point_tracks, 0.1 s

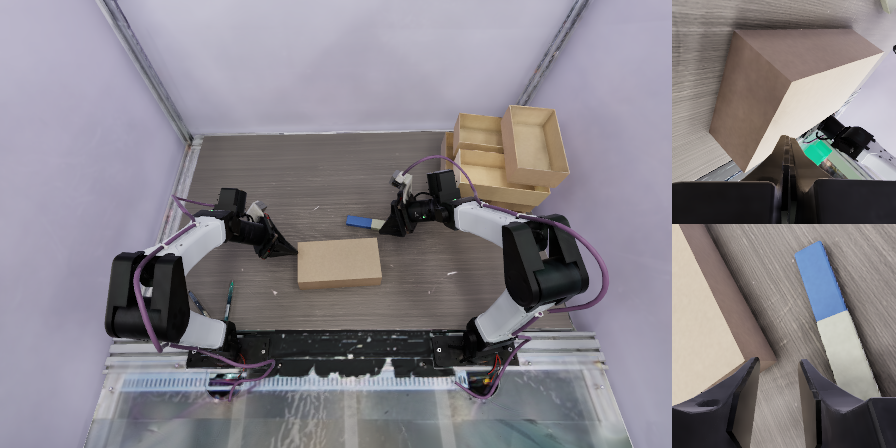R 136 6 890, -83 8 55, 44 -52 73, 31. L -117 69 848, 71 19 68, 57 -71 -41, 0. Camera 856, -3 -49 -87
0: (427.1, 222.8, 0.824)
1: (381.6, 231.0, 0.871)
2: (387.6, 221.4, 0.909)
10: (252.2, 243.4, 0.767)
11: (294.2, 247.4, 0.844)
12: (290.3, 252.5, 0.852)

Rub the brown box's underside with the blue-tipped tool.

0: (424.9, 213.5, 0.857)
1: (380.5, 226.2, 0.893)
2: (384.0, 206.4, 0.929)
10: (258.8, 235.1, 0.773)
11: (300.8, 239.7, 0.847)
12: (296.6, 243.7, 0.858)
